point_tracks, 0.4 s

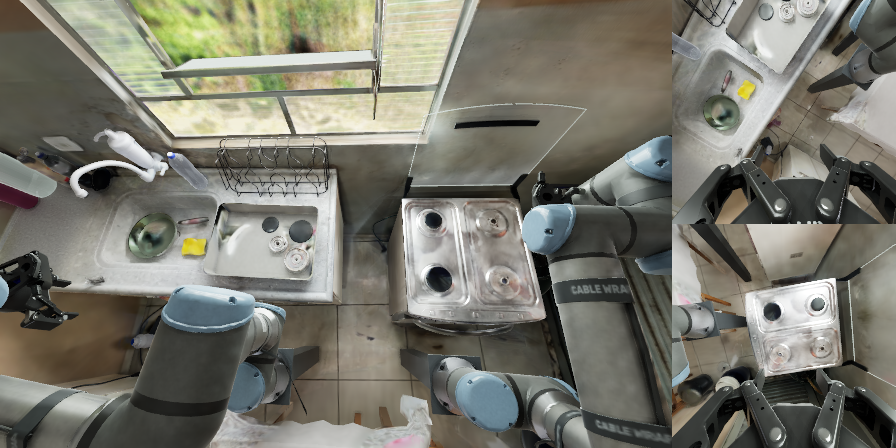R 510 20 672, 8 37 93, 20 -92 35, 80. L -651 187 658, 8 37 92, 54 76 -36, 88. Camera 1083, -8 -37 -93
0: (573.6, 212.5, 0.561)
1: (539.8, 250.9, 0.655)
2: (537.1, 214.0, 0.690)
10: (14.2, 293.5, 0.547)
11: (76.4, 319.4, 0.639)
12: (68.3, 281.6, 0.677)

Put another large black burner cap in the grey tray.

0: (573.7, 212.6, 0.561)
1: (539.9, 251.0, 0.655)
2: (537.1, 214.0, 0.690)
10: (75.9, 237.6, 0.634)
11: (121.4, 268.3, 0.725)
12: (114.8, 235.8, 0.765)
